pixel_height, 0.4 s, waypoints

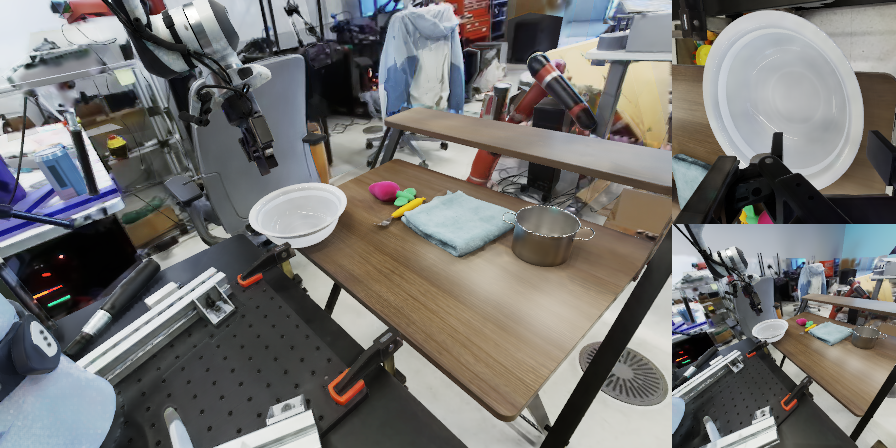R -192 290 695, 28 87 -41, -50 50 71, 64. Camera 427, -8 55 83, 99 14 0

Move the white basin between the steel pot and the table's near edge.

R272173119492499494499
